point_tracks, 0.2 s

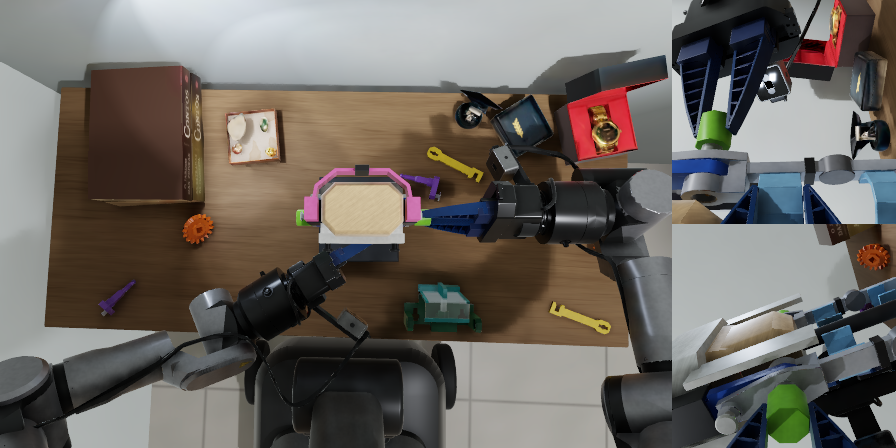R 132 -7 655, -100 1 4, 4 39 92, 20. L 65 17 700, 86 -51 0, 3 6 100, 22. Camera 858, -4 -6 -100
0: (515.6, 217.9, 0.651)
1: (431.8, 212.9, 0.636)
2: (427.6, 224.3, 0.673)
10: (310.4, 275.6, 0.699)
11: (377.9, 235.6, 0.721)
12: (379.6, 234.5, 0.679)

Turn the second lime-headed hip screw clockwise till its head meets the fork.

0: (515.0, 218.1, 0.651)
1: (430.2, 212.7, 0.645)
2: (427.9, 225.0, 0.666)
10: (310.4, 275.6, 0.699)
11: (378.2, 235.5, 0.713)
12: (379.3, 234.8, 0.686)
